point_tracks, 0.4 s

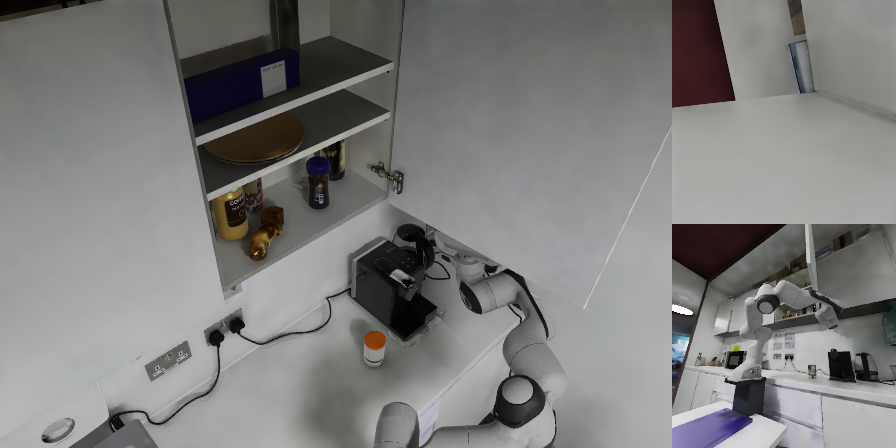R 365 10 1429, -23 -71 -67, -77 -28 57, 0. Camera 1584, 0 -77 -64
0: (468.8, 256.2, 1.509)
1: (469.6, 228.7, 1.423)
2: (463.1, 226.6, 1.435)

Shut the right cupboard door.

0: (465.7, 258.9, 1.501)
1: (467.1, 231.5, 1.414)
2: (460.3, 229.6, 1.425)
